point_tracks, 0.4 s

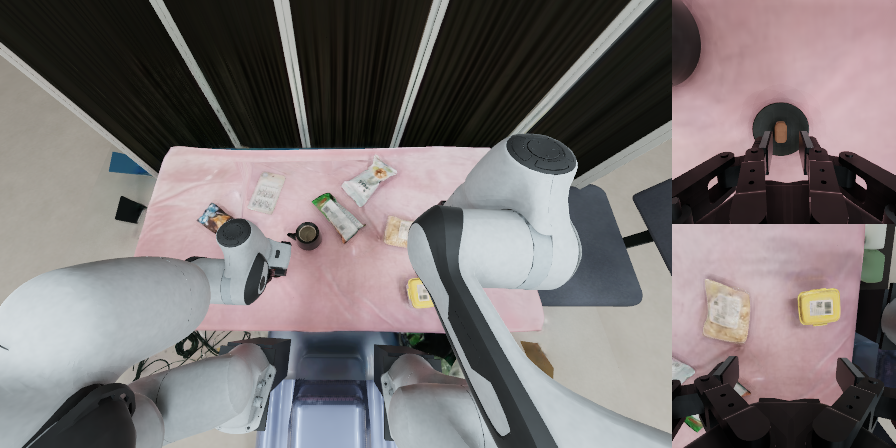R 229 51 570, 2 40 92, -4 92 -40, 85. L -206 143 805, 1 38 92, -11 92 -38, 25. Camera 851, -1 -38 -93
0: (457.9, 225.8, 0.460)
1: (432.6, 225.2, 0.591)
2: (438.2, 268.6, 0.549)
10: (262.5, 258.3, 0.694)
11: (271.4, 274.5, 0.797)
12: (274.2, 261.0, 0.814)

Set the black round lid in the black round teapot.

10: (265.2, 258.8, 0.713)
11: (274.0, 274.4, 0.816)
12: (276.6, 261.2, 0.833)
